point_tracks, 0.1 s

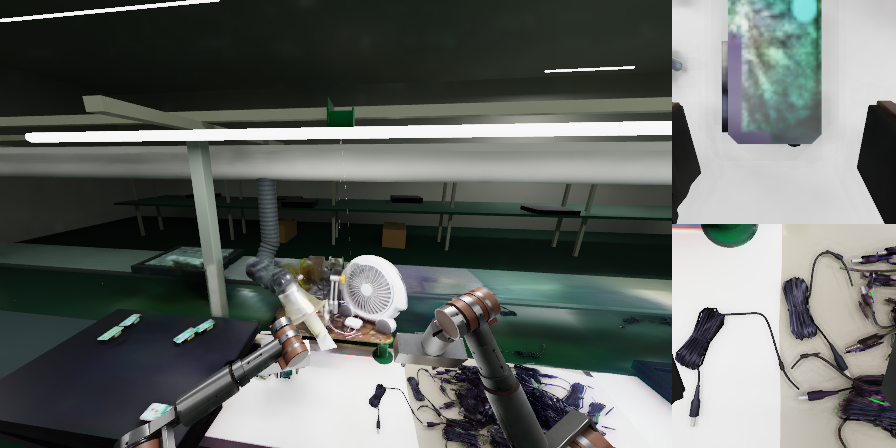R 220 369 612, 6 69 72, 99 3 -11, 72. L -160 478 745, -9 78 62, 97 -6 22, 56. Base. Camera 692, 0 -97 -25
0: (428.6, 348.6, 0.525)
1: (400.5, 360.0, 0.617)
2: (436.1, 363.5, 0.606)
10: (285.1, 354.9, 0.670)
11: (298.6, 368.2, 0.753)
12: (274.8, 372.9, 0.736)
base: (0.000, 0.000, 0.000)

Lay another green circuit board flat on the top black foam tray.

0: (428.6, 348.6, 0.525)
1: (400.5, 360.1, 0.617)
2: (436.1, 363.5, 0.606)
10: (284.9, 357.0, 0.681)
11: (298.2, 370.0, 0.763)
12: (274.4, 374.6, 0.746)
